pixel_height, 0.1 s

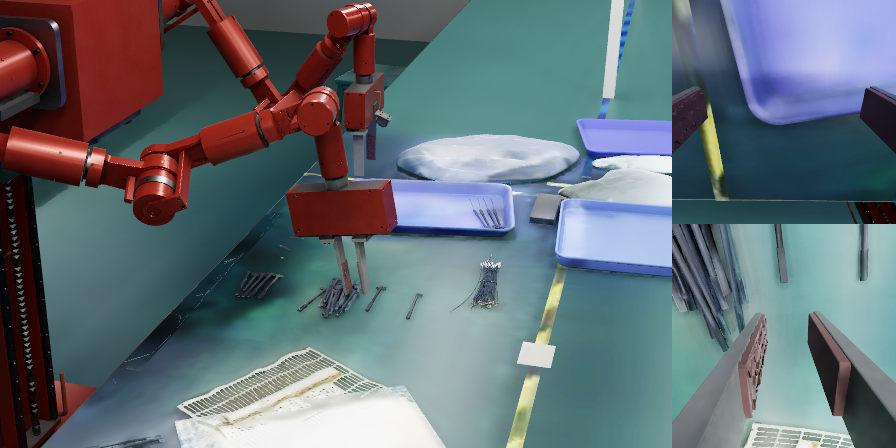R 33 773 1598, 18 98 -6, 91 -19 -38, 24. L 61 759 2153, 2 100 -1, -27 0 -96, 94. Camera 831, 0 39 92, 100 0 0

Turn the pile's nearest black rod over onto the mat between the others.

R328283060504506511499 L365161072
